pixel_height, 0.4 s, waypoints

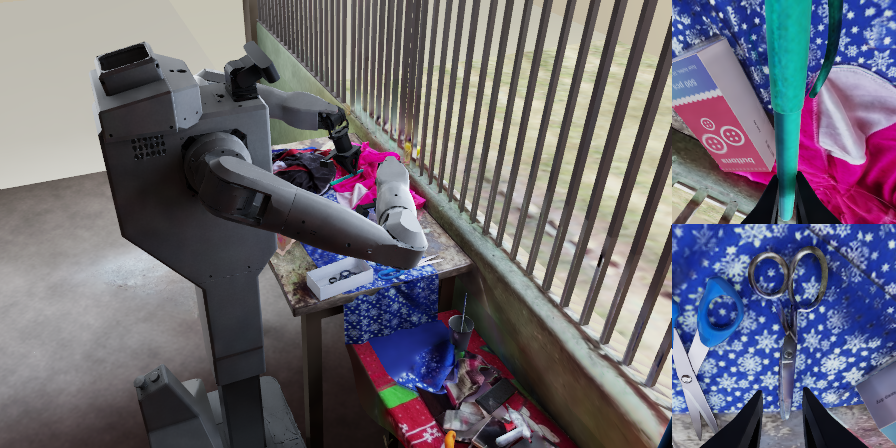R 163 1154 1662, 0 100 2, -36 -2 93, 25. L 59 1090 1913, 33 94 -4, -65 26 71, 10. Camera 1437, 0 56 83, 100 0 0

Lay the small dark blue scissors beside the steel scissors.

R355251285495478498493 L353172347500500500490
